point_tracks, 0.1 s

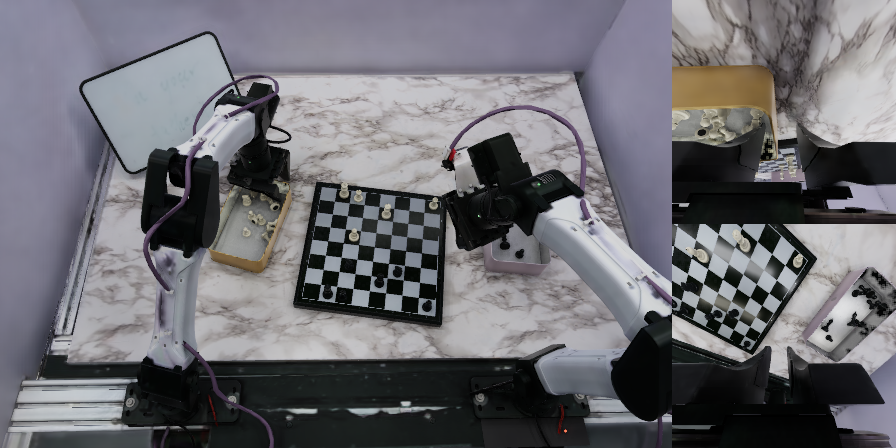R 234 22 920, -20 11 97, 89 -40 22, 28. L -124 -81 1110, 2 43 90, 28 -87 41, 51. Camera 953, 1 -48 -88
0: (501.5, 229.7, 0.803)
1: (456.2, 241.8, 0.915)
2: (478.4, 231.0, 0.925)
10: (271.3, 155.7, 1.001)
11: (283.8, 172.6, 1.124)
12: (273.1, 200.4, 1.095)

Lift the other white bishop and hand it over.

0: (501.6, 229.6, 0.803)
1: (456.4, 241.5, 0.915)
2: (478.3, 230.9, 0.925)
10: (272.0, 153.9, 1.000)
11: (284.8, 170.2, 1.123)
12: (273.7, 198.5, 1.094)
